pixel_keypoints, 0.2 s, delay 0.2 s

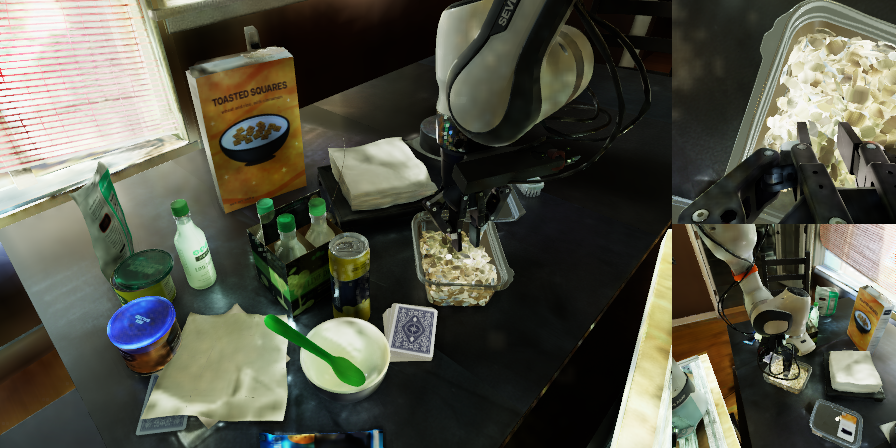R 206 26 699, 14 84 52, -96 25 -15, 26. Camera 533, -5 -80 -60

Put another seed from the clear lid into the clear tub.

R646333556651431557630439558
